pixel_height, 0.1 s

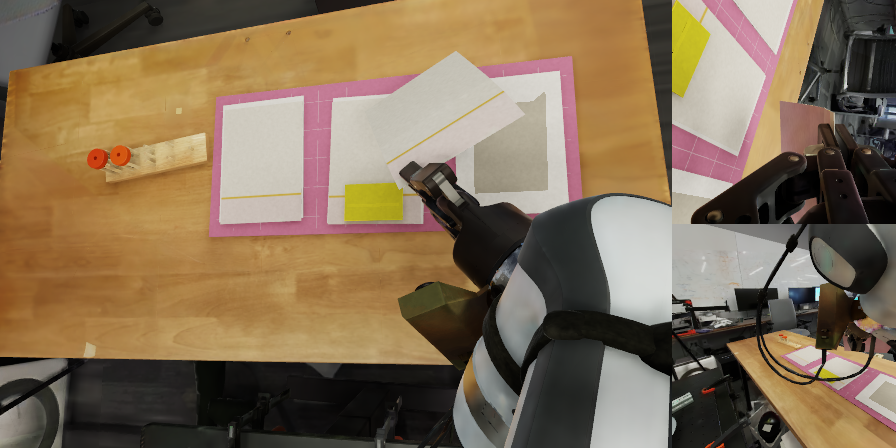R -44 489 129, -58 49 65, -27 -87 41, 2. Camera 706, -26 95 16, 97 26 0

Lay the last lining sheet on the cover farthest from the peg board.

R453154166502535506498
